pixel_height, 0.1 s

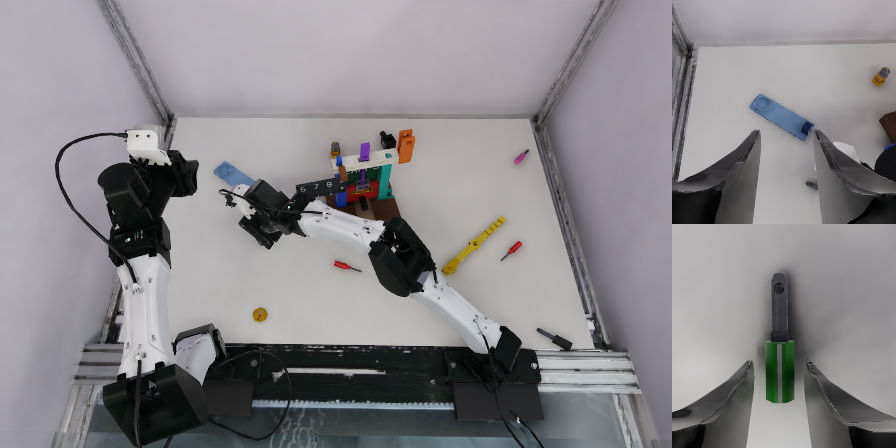R -197 963 511, -55 78 30, 47 0 88, 35. L -315 675 525, 11 16 98, 99 -8 -10, 35. Camera 990, -1 87 49, 100 1 0

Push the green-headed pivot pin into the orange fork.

R264235027500500500465 L183162315500500500499
